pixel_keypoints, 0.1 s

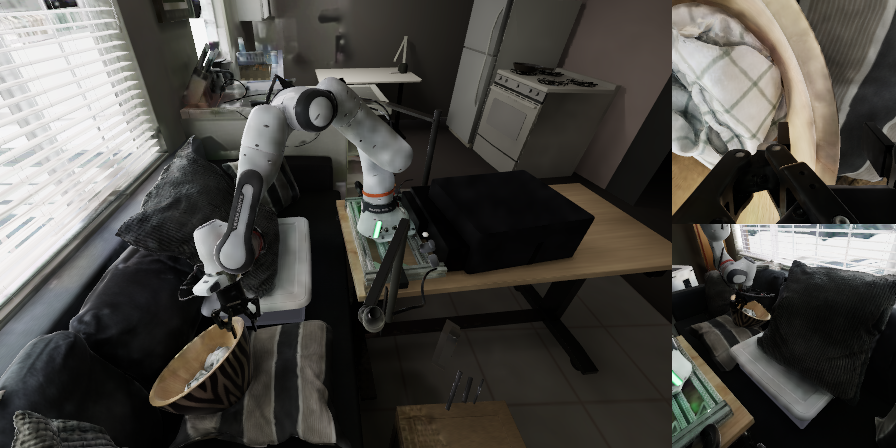R -274 324 945, 25 94 25, 94 -29 16, 57. Camera 1078, 0 -81 -59

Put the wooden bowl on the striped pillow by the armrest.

R397610498395669498423656500
